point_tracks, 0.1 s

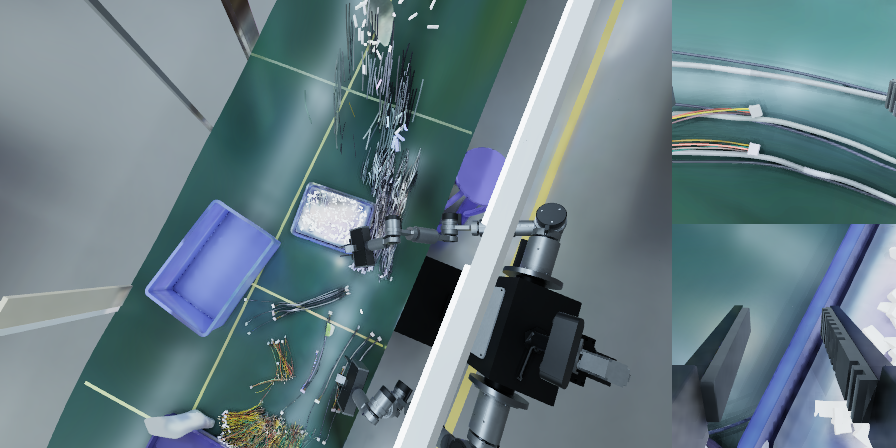R 28 122 1230, -57 20 79, -13 -98 15, 31. L 26 594 1131, -26 5 96, 37 -92 15, 92. Camera 1331, 0 -15 -99
0: (359.6, 247.8, 1.134)
1: (343.1, 257.1, 1.226)
2: (341.5, 245.7, 1.233)
10: (351.5, 384.4, 1.015)
11: (347.3, 355.9, 1.139)
12: (337.3, 383.3, 1.123)

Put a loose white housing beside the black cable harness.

0: (353.9, 232.9, 1.146)
1: (337.8, 243.1, 1.238)
2: (336.6, 231.1, 1.247)
